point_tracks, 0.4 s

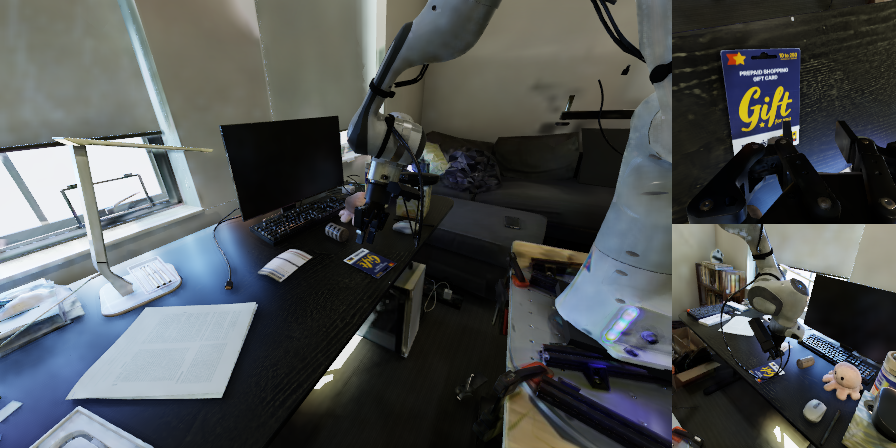R 85 46 726, -24 96 16, -68 -5 -73, 45. Camera 452, -5 -90 -44
0: (376.4, 199.7, 0.707)
1: (371.8, 240.1, 0.750)
2: (358.4, 240.1, 0.702)

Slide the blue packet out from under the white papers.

0: (371.1, 206.6, 0.724)
1: (365.7, 246.2, 0.763)
2: (352.4, 245.6, 0.715)
